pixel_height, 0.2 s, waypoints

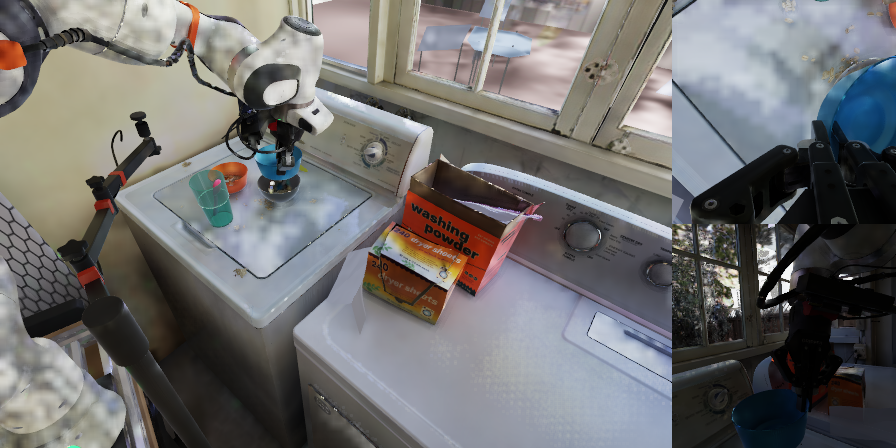R -132 496 750, -23 96 17, -21 -22 95, 3. Camera 685, 0 67 74, 100 0 0

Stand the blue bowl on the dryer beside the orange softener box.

R284175202501501499497
